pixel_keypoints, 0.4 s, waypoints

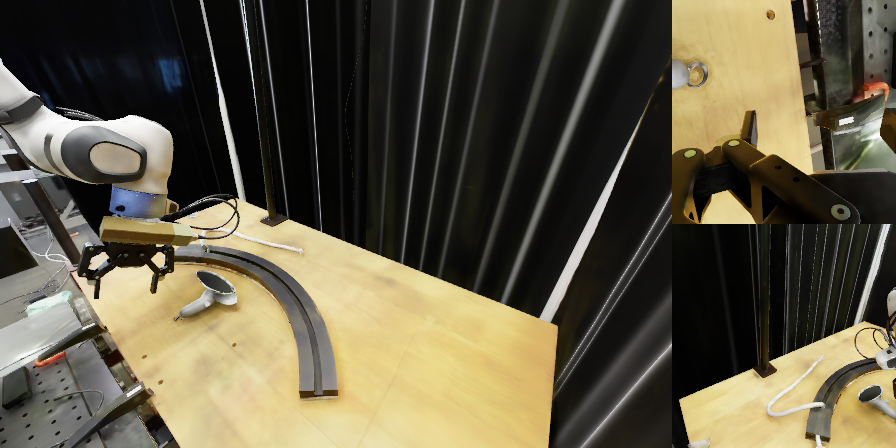R -424 144 541, -20 98 8, -68 -8 -73, 88. Camera 480, -3 -87 -49

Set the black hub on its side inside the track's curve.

R283524461292622393233603492
